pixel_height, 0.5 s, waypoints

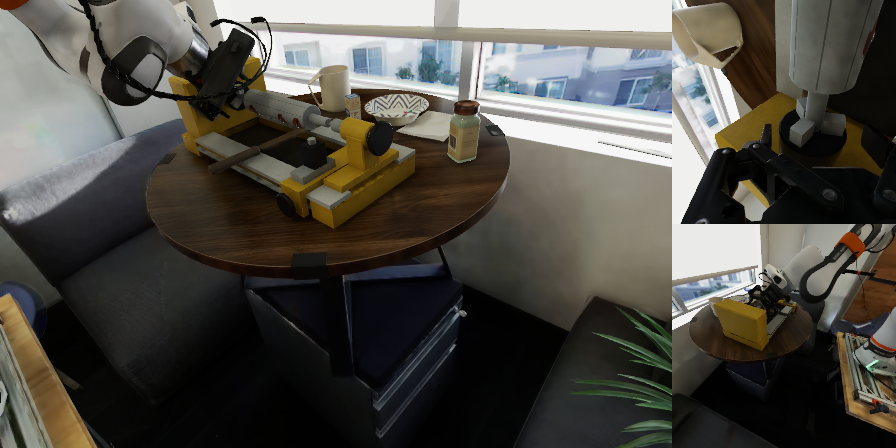R -251 257 829, 18 71 68, -54 65 -53, 89. Camera 370, -7 60 79, 99 11 0

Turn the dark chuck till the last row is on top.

R236095116502499499500
